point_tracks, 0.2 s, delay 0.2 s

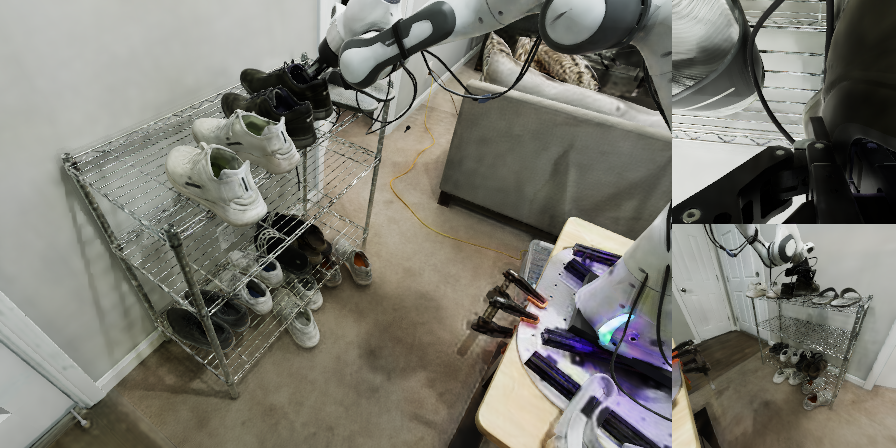R -73 -407 1016, -51 19 84, -61 61 -51, 11. Camera 661, 4 -71 -70
0: (331.3, 54.1, 0.915)
1: (313.4, 76.8, 1.024)
2: (306.3, 81.2, 1.008)

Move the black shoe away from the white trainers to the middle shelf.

0: (333.0, 50.6, 0.906)
1: (313.7, 75.2, 1.012)
2: (309.1, 78.1, 1.001)
